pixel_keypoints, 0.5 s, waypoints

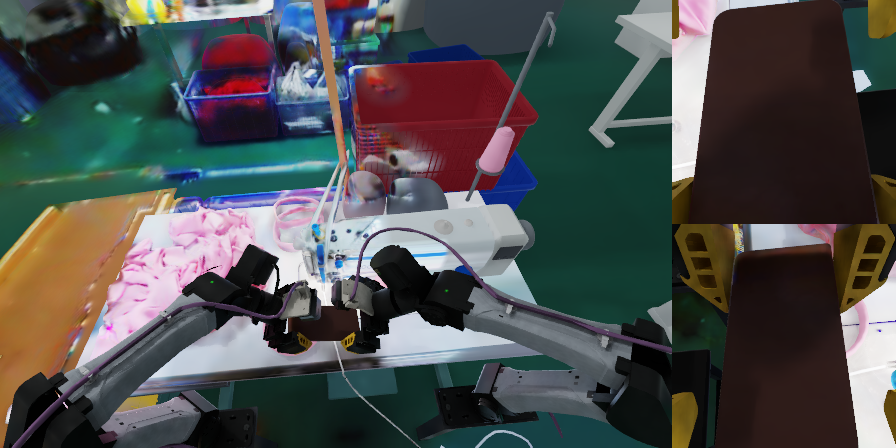R 21 197 650, -73 41 54, 1 -79 61, 92. L -60 216 672, 72 45 52, -2 77 -64, 77. Camera 907, -3 -62 -78

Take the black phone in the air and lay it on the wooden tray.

R594645507538675560559604541 L365647479422670521419634481
